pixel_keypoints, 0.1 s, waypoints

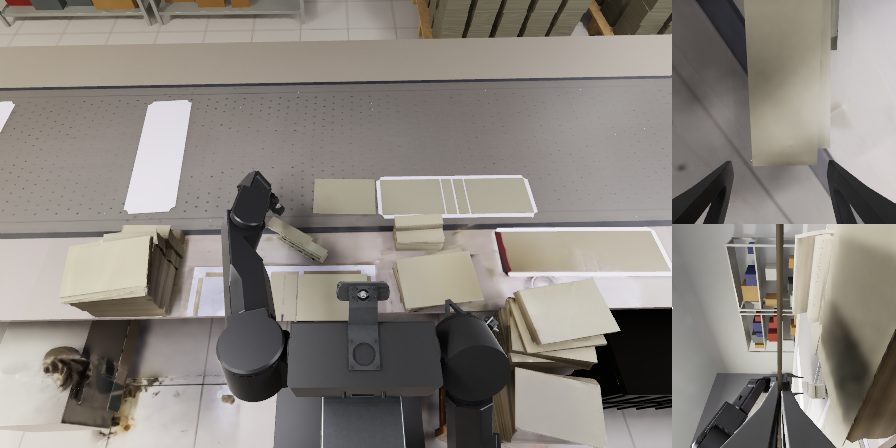R 328 231 1157, -30 -83 47, -1 50 87, 2. L -238 -20 1403, 22 60 77, -53 74 -42, 63. Camera 1249, -1 -50 -86

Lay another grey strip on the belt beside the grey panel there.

R631679500613618503611620497 L420460502425508499441480503
